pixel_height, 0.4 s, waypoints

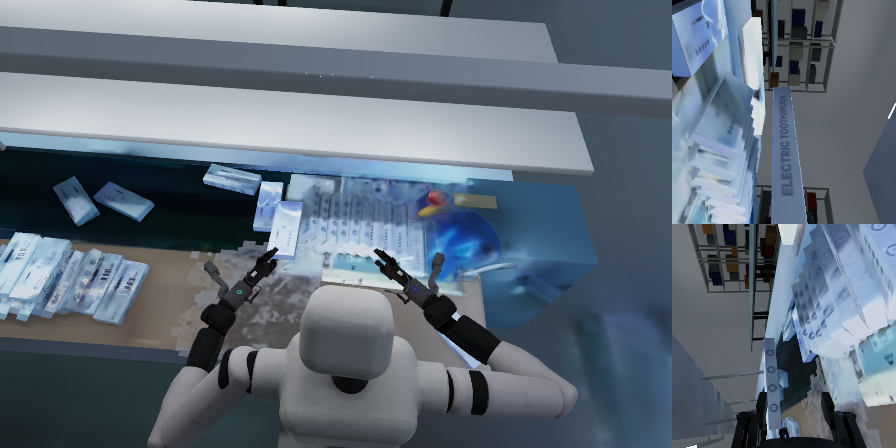R 154 1142 604, -61 24 75, 14 97 -19, 51. L -174 1157 623, 58 5 82, -3 -100 8, 29. Camera 1341, 1 84 54, 100 -2 0

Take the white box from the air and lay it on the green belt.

R389263184488502490501 L266244168497475499471
